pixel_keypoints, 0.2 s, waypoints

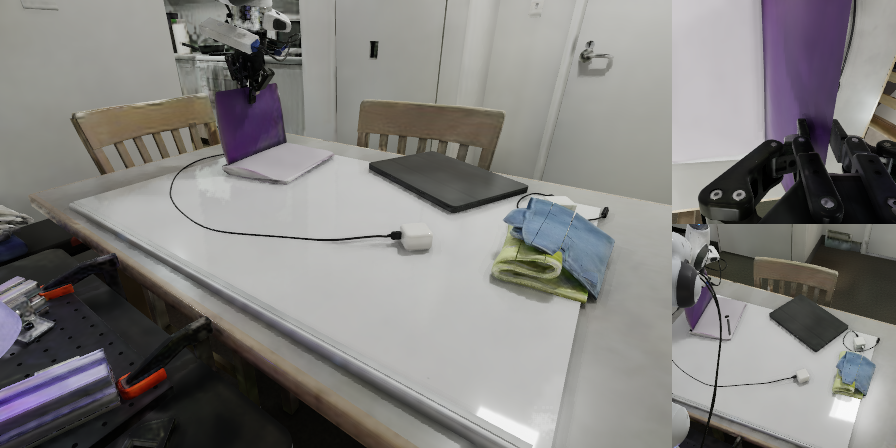R -227 -328 936, -20 74 65, -86 -45 25, 24. Camera 312, -1 -89 -46

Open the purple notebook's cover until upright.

R409232496417311492401302496
